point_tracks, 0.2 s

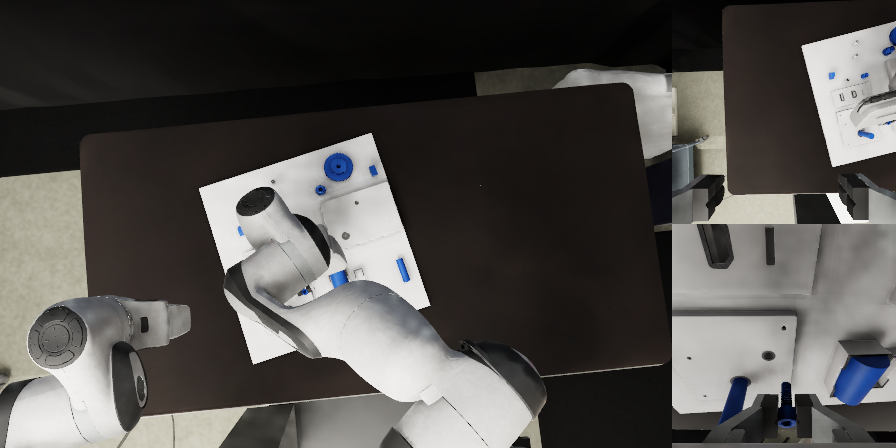R -64 129 1217, 24 59 77, 94 -35 -3, 11. L -324 155 982, -2 9 100, 100 -7 2, 78. Camera 1285, 0 -10 -99
0: (285.3, 255.5, 1.125)
1: (296.4, 291.4, 1.217)
2: (311.1, 286.0, 1.217)
10: (107.2, 326.7, 0.863)
11: (164.4, 318.4, 0.983)
12: (103.0, 323.0, 0.981)

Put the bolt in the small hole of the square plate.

0: (282.8, 254.8, 1.135)
1: (294.5, 290.3, 1.227)
2: (304.0, 287.2, 1.227)
10: (107.3, 326.8, 0.863)
11: (164.4, 318.5, 0.983)
12: (103.0, 323.1, 0.981)
